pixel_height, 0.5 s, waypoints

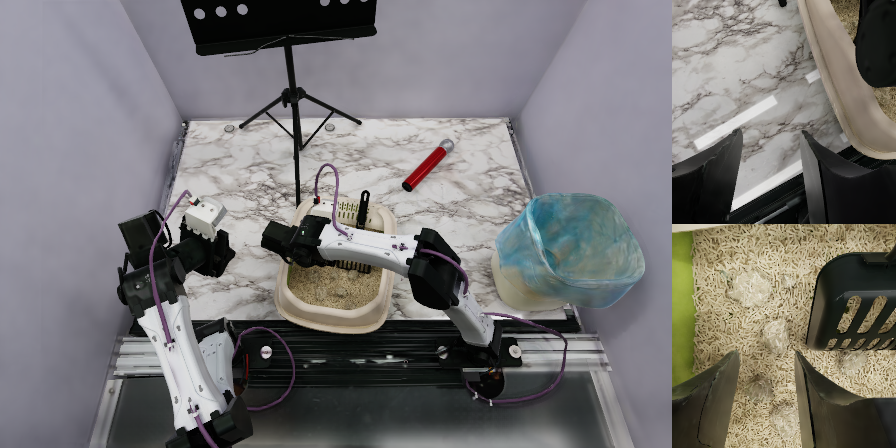R -40 868 400, 16 79 59, 98 -5 -20, 46. L -247 715 339, 38 57 72, 89 0 -47, 47. Camera 950, 0 88 48, 100 0 0

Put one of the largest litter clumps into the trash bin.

R322257058495499497499 L223247235500500500501
